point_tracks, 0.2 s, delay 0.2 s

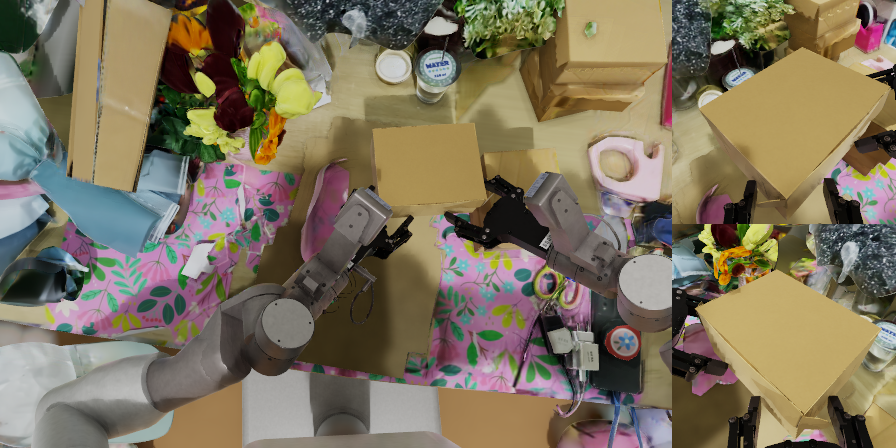R 186 -32 815, -68 -43 60, 63 -75 18, 61. L 71 -21 814, 55 -55 63, 77 62 -14, 61. Camera 973, 0 -24 -97
0: (544.5, 238.7, 0.743)
1: (450.9, 222.6, 0.807)
2: (484.9, 179.8, 0.822)
10: (339.6, 259.0, 0.739)
11: (409.3, 226.6, 0.808)
12: (364.3, 191.2, 0.819)

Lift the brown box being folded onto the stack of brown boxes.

0: (615.5, 251.7, 0.732)
1: (516.2, 230.1, 0.797)
2: (550.9, 189.0, 0.811)
10: (409.7, 264.4, 0.728)
11: (476.5, 234.0, 0.796)
12: (432.2, 196.7, 0.808)
